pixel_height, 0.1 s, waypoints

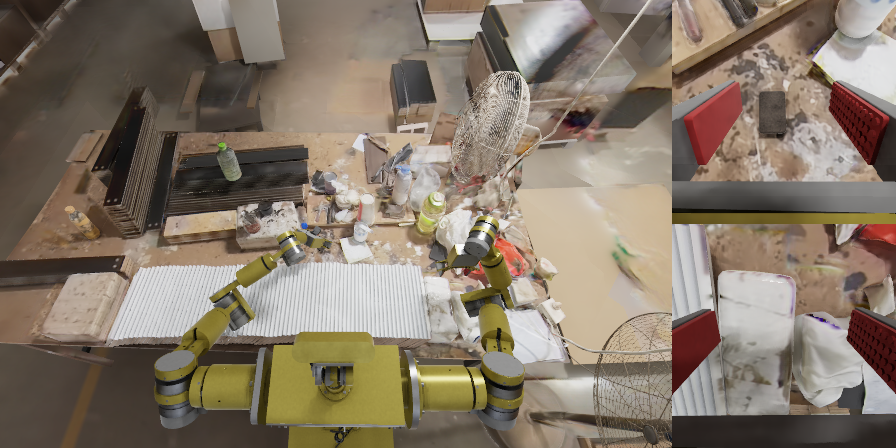R 409 1155 496, -1 100 0, 100 1 2, 83. L -88 1270 717, 32 83 45, 84 -3 -54, 64. Camera 1368, -2 85 53, 100 2 0

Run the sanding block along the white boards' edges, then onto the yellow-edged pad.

R452274214500500500500 L323241060500498500499
